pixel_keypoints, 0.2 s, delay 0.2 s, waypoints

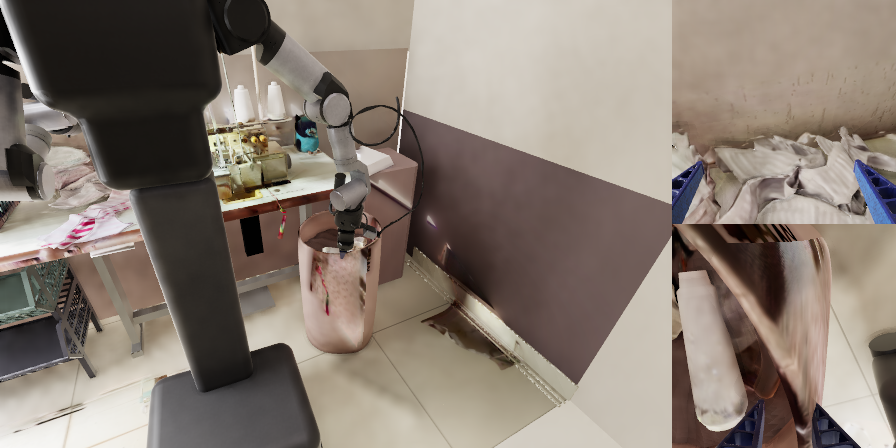R 23 108 1204, -2 71 70, -3 70 -71, 30. L -773 -325 1081, -20 -27 94, 98 -13 18, 103. Camera 520, 0 -85 -52

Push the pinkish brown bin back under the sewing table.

R506504517506531515505543523
